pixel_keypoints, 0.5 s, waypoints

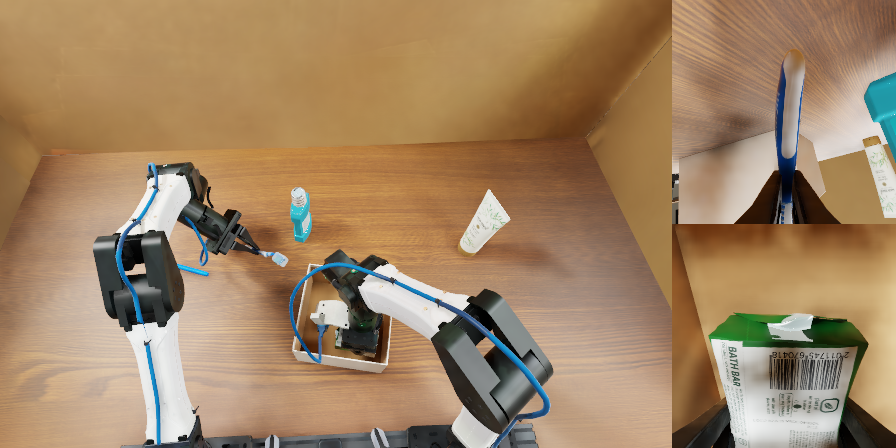R 51 245 808, -1 64 77, 16 -75 64, 52. L -186 58 858, 68 51 52, 46 -86 24, 7. Camera 854, 1 -49 -87

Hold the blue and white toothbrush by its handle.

R528632500522691505525652496 L374497497421532497416544499
